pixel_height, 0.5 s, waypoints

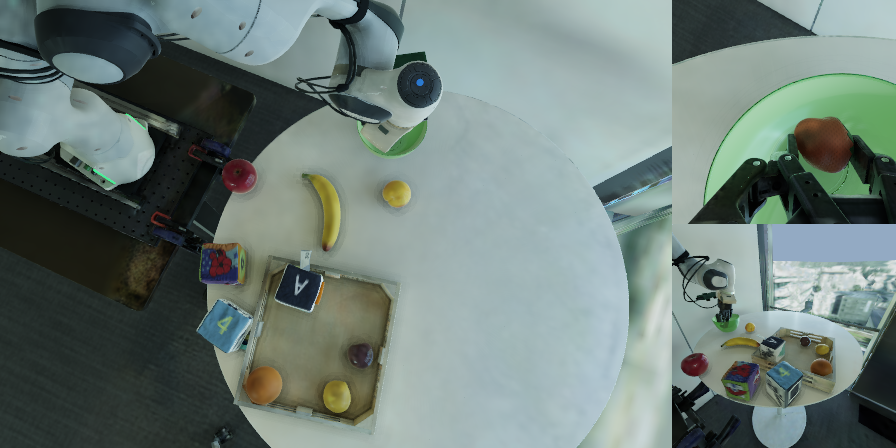R 121 940 437, -2 96 27, 100 -1 9, 48. Camera 977, 0 98 21, 100 0 0

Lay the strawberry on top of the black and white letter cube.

R385132130500500501459
